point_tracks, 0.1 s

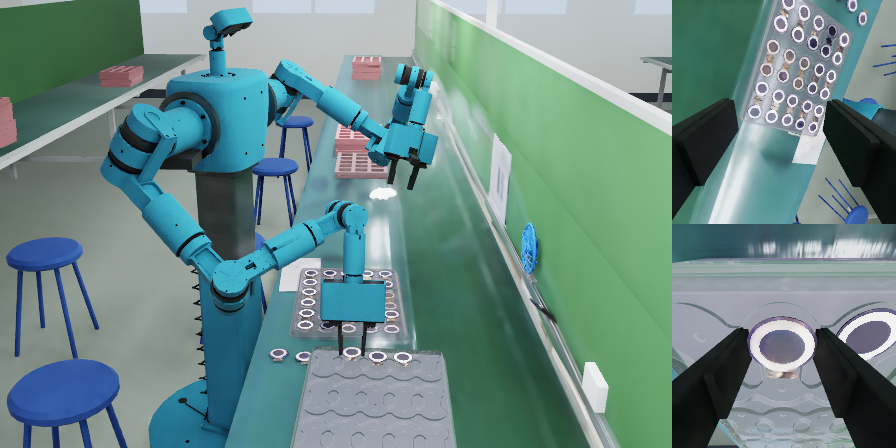R 36 279 1570, -2 99 14, 100 3 -7, 42. L 184 -118 2002, -25 97 4, -90 -22 -39, 58. Camera 900, 0 -94 -34
0: (353.3, 296.6, 1.553)
1: (338.3, 348.5, 1.572)
2: (366.0, 349.6, 1.568)
10: (411.6, 141.7, 1.998)
11: (389.0, 179.4, 1.987)
12: (412.6, 186.0, 2.017)

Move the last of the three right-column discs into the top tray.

0: (353.0, 297.2, 1.555)
1: (338.7, 349.0, 1.574)
2: (365.0, 350.1, 1.570)
10: (410.9, 142.8, 1.996)
11: (388.3, 180.5, 1.984)
12: (411.9, 187.1, 2.014)
